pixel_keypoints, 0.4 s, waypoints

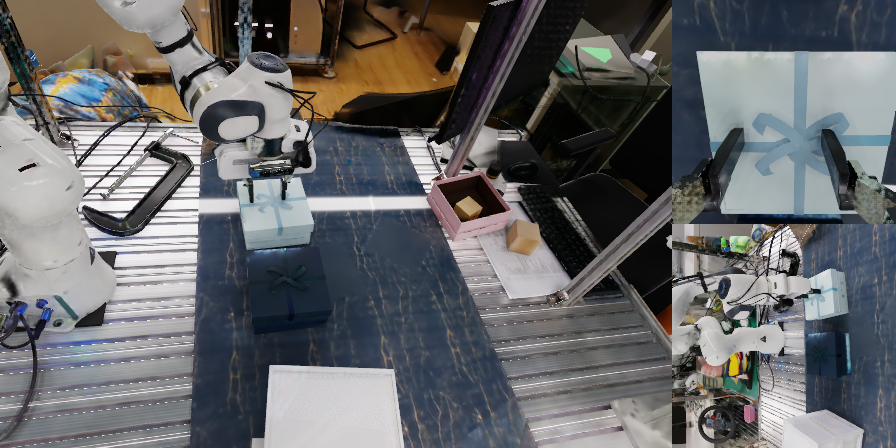R -154 -65 943, -15 63 76, 96 -11 27, 60. Camera 773, 15 -65 -74

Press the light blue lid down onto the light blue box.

R434363502410430495454425502
